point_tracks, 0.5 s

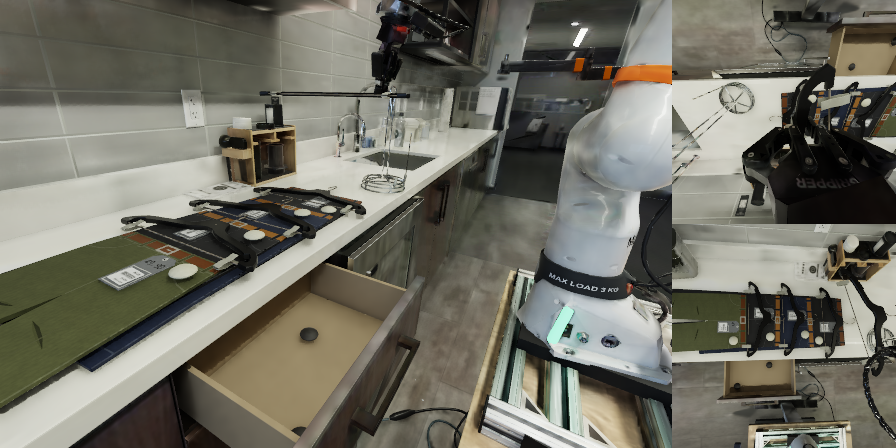R 119 -351 857, -17 88 44, -55 29 -79, 23. Camera 523, 3 -93 -37
0: (392.2, 40.0, 0.804)
1: (384.5, 91.6, 0.874)
2: (377.4, 91.1, 0.840)

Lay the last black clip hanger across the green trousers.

0: (374.3, 48.1, 0.746)
1: (365.9, 102.6, 0.810)
2: (360.9, 102.6, 0.792)
